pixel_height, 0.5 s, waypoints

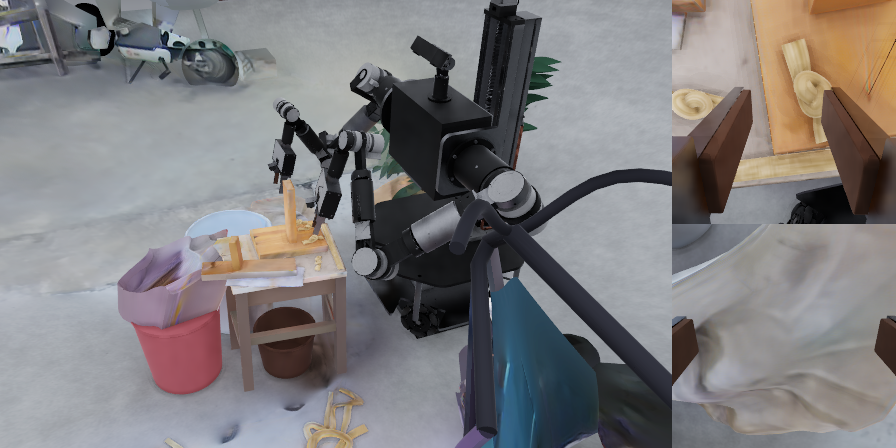R -223 1174 1983, -21 97 -10, -34 3 94, 74. L -60 996 1441, -30 95 -4, -11 1 99, 29. Camera 1529, 0 56 83, 100 0 0

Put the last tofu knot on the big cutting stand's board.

L316236518495566485501
